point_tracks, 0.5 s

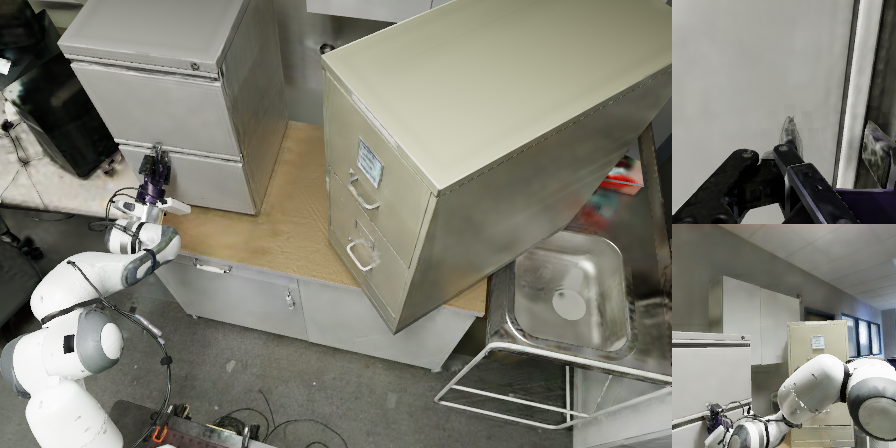R -498 -215 1367, 17 -98 13, 8 14 99, 50. Camera 1420, 0 -51 -86
0: (152.2, 189.3, 1.351)
1: (155.7, 144.8, 1.332)
2: (166.5, 152.1, 1.401)

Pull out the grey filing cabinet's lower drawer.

0: (140.7, 206.9, 1.304)
1: (143.4, 161.0, 1.280)
2: (155.4, 166.9, 1.350)
